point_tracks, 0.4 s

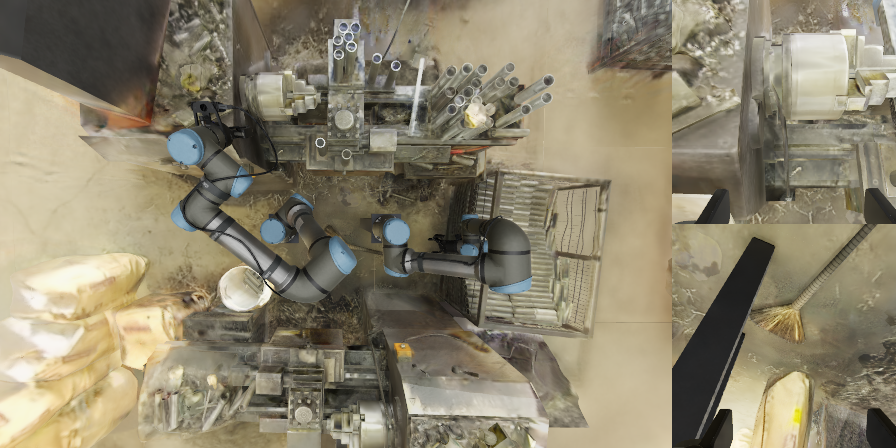R 595 138 1403, -63 6 78, 33 92 20, 88. L -351 -333 775, 0 -53 85, 100 0 0, 87. Camera 2141, 0 4 -100
0: (449.4, 246.3, 1.309)
1: (427.9, 238.2, 1.392)
2: (432.1, 253.5, 1.414)
10: (220.3, 135.2, 0.673)
11: (250.8, 128.6, 0.775)
12: (220.1, 128.5, 0.774)

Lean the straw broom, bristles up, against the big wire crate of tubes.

0: (413.9, 260.4, 1.462)
1: (397.7, 247.8, 1.517)
2: (397.6, 260.5, 1.566)
